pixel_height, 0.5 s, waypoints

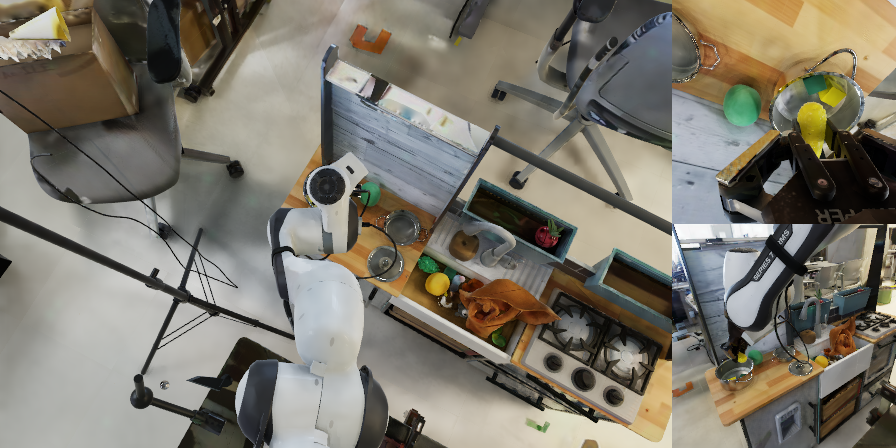R -10 1205 430, 2 95 32, -100 0 6, 33. Camera 1311, 0 96 27, 100 0 0

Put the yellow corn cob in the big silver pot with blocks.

R333195054501500500467
